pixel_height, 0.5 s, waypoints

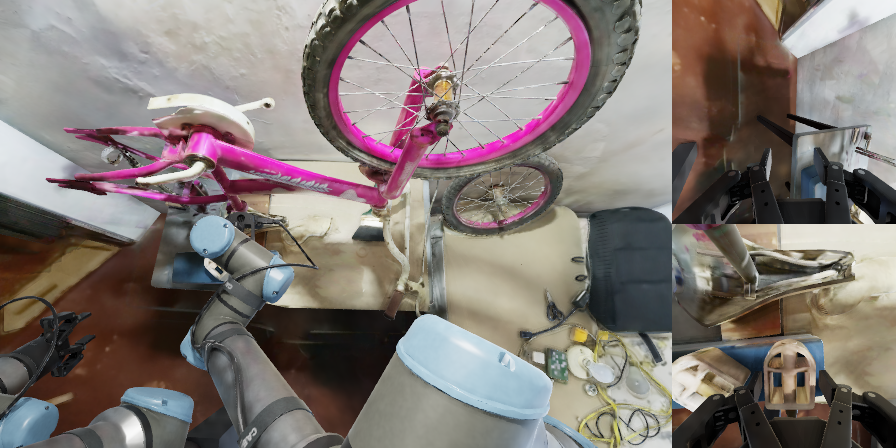R -235 832 133, 0 100 2, 100 0 -7, 73. L -630 782 -29, 0 88 47, 0 -47 88, 56. Camera 923, -2 96 28, 100 2 0

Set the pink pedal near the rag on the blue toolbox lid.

R253263125500500500501 L087327142500500500501
